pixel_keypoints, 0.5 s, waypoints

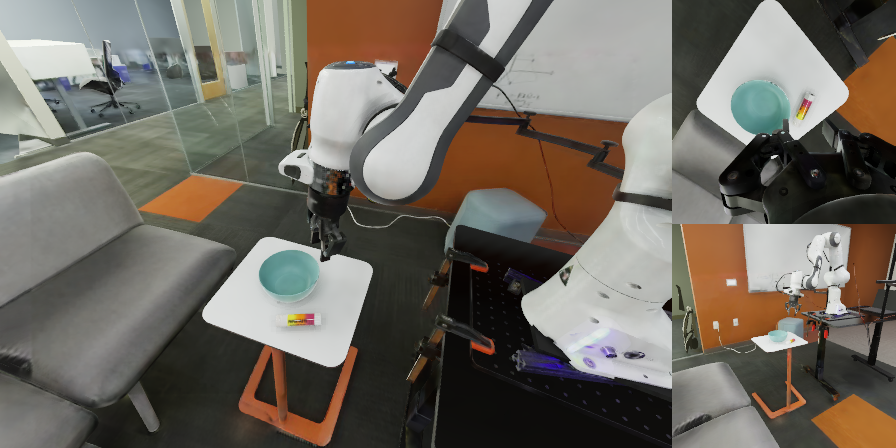R -34 53 540, -14 75 65, 42 64 -64, 51. Camera 608, 5 -79 -61

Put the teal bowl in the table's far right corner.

R472551678463579648475607681
